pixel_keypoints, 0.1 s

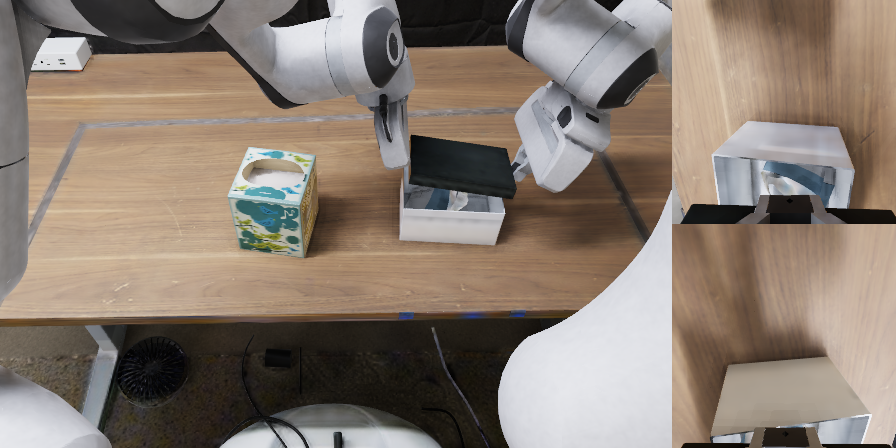R 288 -85 843, -42 67 61, -8 64 -76, 0. L 106 -111 842, 30 75 59, 7 -64 77, 0. Camera 695, -2 -65 -76

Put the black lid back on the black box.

R731328488675411491678422492 L553298491573393494574403494
